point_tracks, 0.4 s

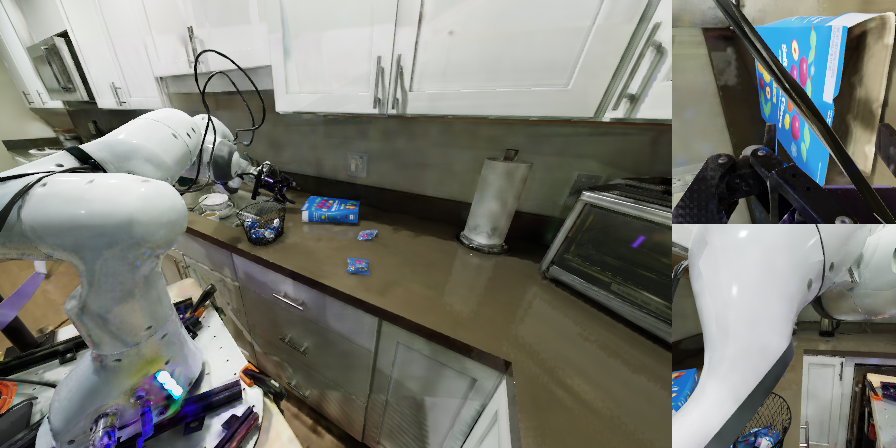R -182 -130 1050, 91 41 3, -38 81 45, 73. Camera 448, 1 -89 -45
0: (273.1, 185.2, 1.047)
1: (299.9, 187.1, 1.029)
2: (293.9, 204.5, 1.070)

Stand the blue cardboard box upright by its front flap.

0: (281.7, 190.0, 1.048)
1: (308.8, 192.1, 1.032)
2: (302.3, 209.0, 1.075)
